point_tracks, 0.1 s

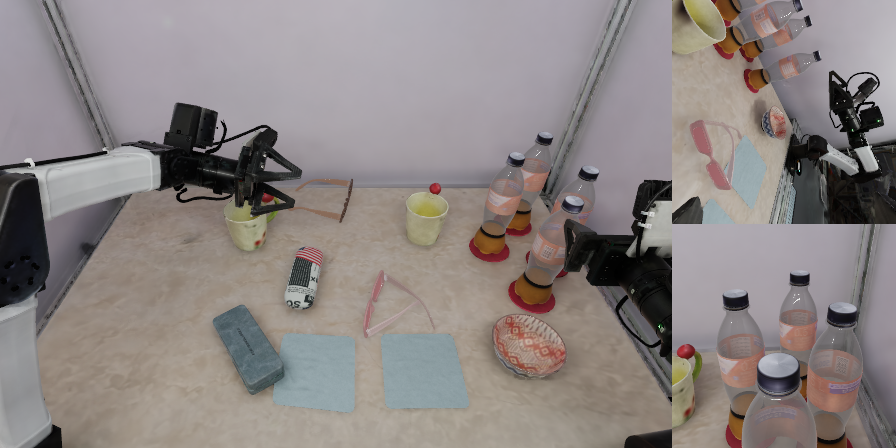R 394 6 597, 4 -59 81, 100 2 -3, 94. L -79 -61 700, 97 20 12, 20 -43 -88, 94. Camera 654, 0 -76 -65
0: (652.9, 286.5, 0.500)
1: (564.8, 227.5, 0.599)
2: (644.2, 228.8, 0.595)
10: (220.0, 173.6, 0.685)
11: (293.7, 170.1, 0.650)
12: (287.3, 204.0, 0.750)

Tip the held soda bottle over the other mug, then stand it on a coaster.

done
